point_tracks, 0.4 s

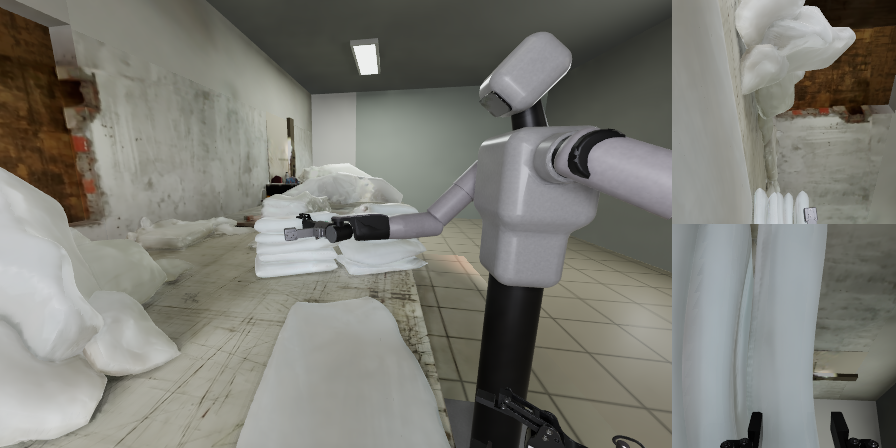R -149 -1 1124, -61 -12 78, -3 -98 -17, 46. L 186 251 340, -82 -11 57, 0 -98 -20, 70. Camera 426, 0 -98 -20
0: (315.8, 227.5, 1.030)
1: (300.2, 231.5, 1.130)
2: (299.4, 215.8, 1.119)
10: (620.7, 489.5, 0.273)
11: (489.2, 394.7, 0.332)
12: (481.5, 455.3, 0.349)

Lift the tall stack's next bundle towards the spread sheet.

0: (315.8, 223.7, 1.027)
1: (299.8, 225.5, 1.125)
2: (299.4, 213.0, 1.115)
10: (620.6, 489.4, 0.273)
11: (489.1, 394.5, 0.332)
12: (481.5, 455.3, 0.349)
